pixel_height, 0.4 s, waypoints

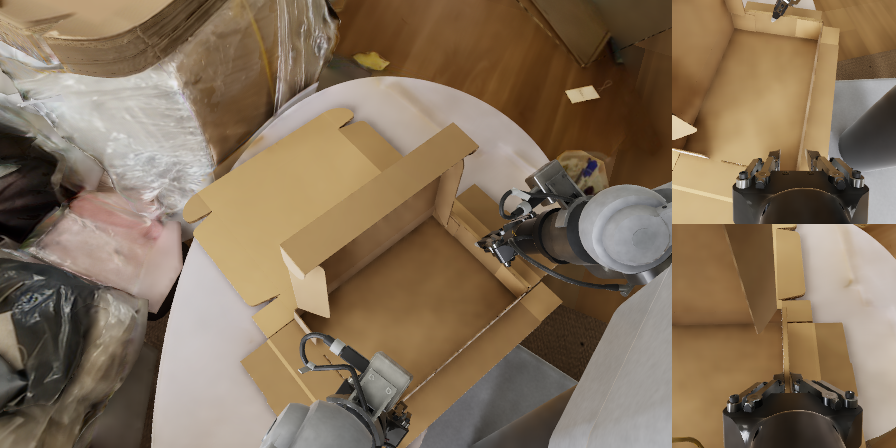R 230 794 395, -30 88 37, 78 0 63, 7. L 72 766 153, 30 88 36, 78 -1 -63, 32. Camera 850, 0 88 48, 100 0 0

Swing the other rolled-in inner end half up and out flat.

R481243056500500500493 L423379057501525501486
